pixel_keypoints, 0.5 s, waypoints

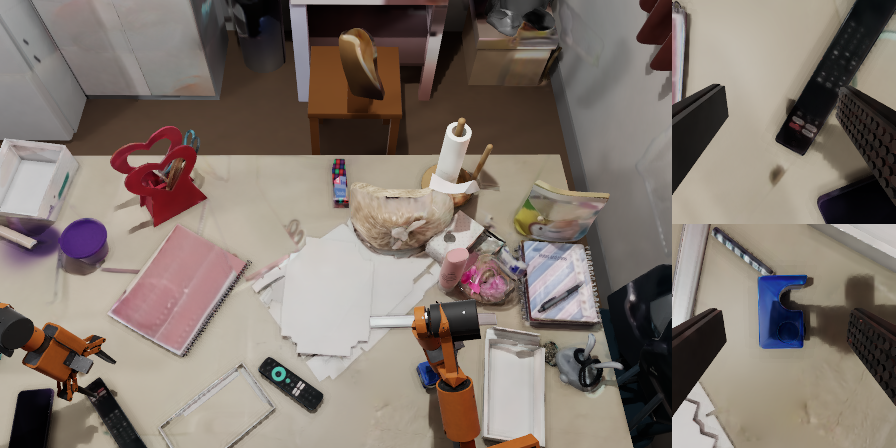R 224 289 1194, 26 41 88, 30 83 -47, 72. L -490 322 1186, 25 54 80, -34 83 -45, 67. Camera 1307, -1 -49 -87

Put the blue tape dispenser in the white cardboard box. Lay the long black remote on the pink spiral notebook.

R597685500595673500612734501 L228728500244789496277749485
